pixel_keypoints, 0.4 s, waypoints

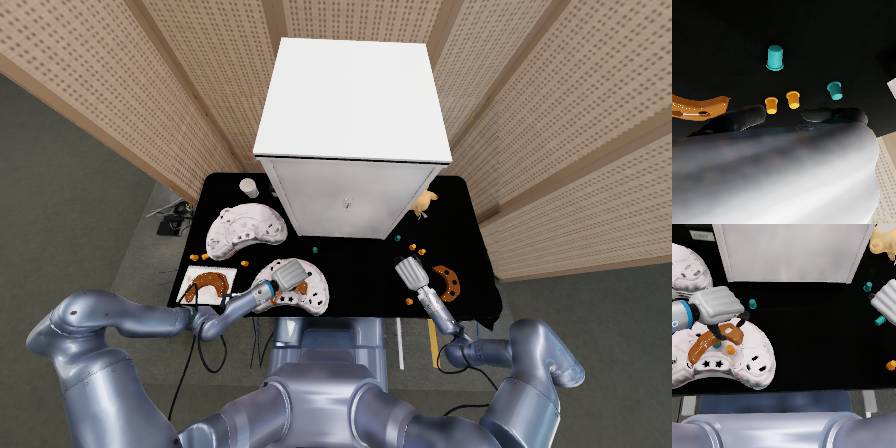R 288 159 788, 33 -6 94, -67 -72 19, 35, tips 5 99 113, -7 129 139, -14 88 86, -30 82 72, -47 87 67. L -138 220 744, 5 56 82, 68 -62 38, 38, tips -14 104 117, -5 135 140, 8 84 88, 24 83 75, 41 91 65. Camera 901, 2 -37 -93

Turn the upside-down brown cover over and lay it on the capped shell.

R572572534578566523571553523 L461586507464589509460595530i500501500
